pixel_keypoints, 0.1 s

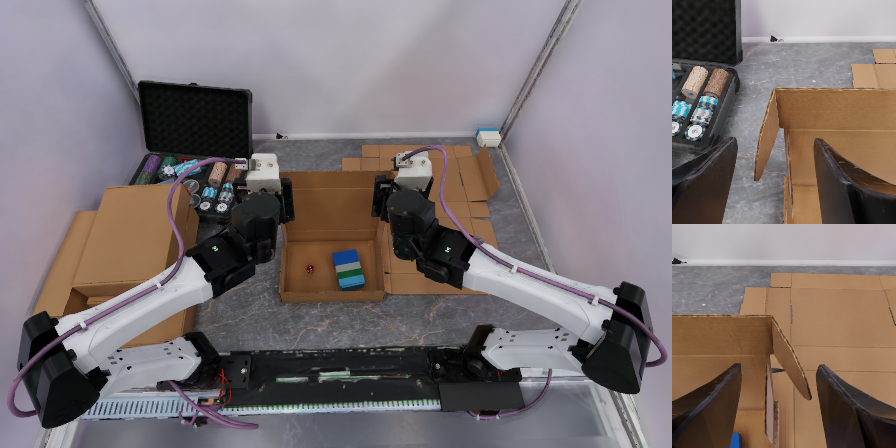R 124 -73 752, -1 -73 68, 100 -1 0, 56. L -138 -69 745, -4 -73 68, 100 -1 4, 55. Camera 866, 1 -54 -84

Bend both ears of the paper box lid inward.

R564511501540449500573448501 L429515500452451500419452500
